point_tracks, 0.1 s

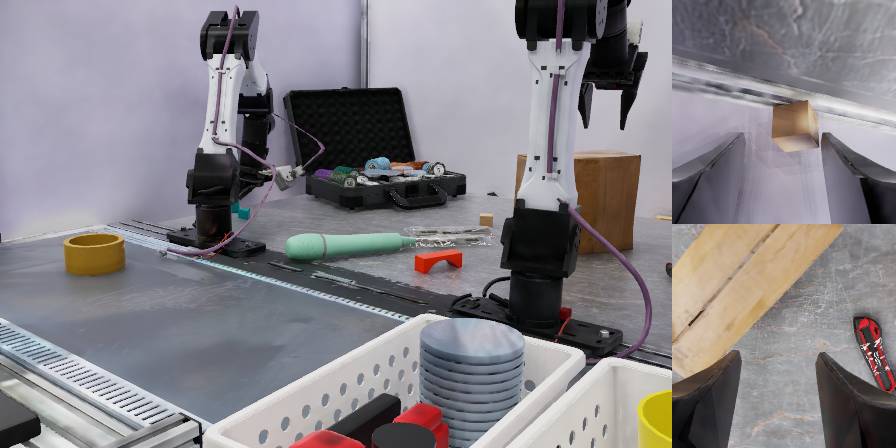R 431 -169 1186, 28 69 67, 87 11 -48, 49. L -233 -57 1704, -13 95 30, -37 23 -90, 50. Camera 339, 0 -97 -23
0: (602.5, 55.1, 1.106)
1: (583.4, 117.4, 1.203)
2: (628.4, 119.3, 1.170)
10: (239.3, 148.1, 1.668)
11: (226.8, 202.2, 1.672)
12: (241.9, 196.1, 1.735)

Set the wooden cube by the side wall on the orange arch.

0: (602.6, 55.1, 1.106)
1: (583.4, 117.4, 1.203)
2: (628.4, 119.3, 1.170)
10: (238.5, 152.9, 1.664)
11: (225.6, 207.0, 1.667)
12: (240.7, 201.2, 1.730)
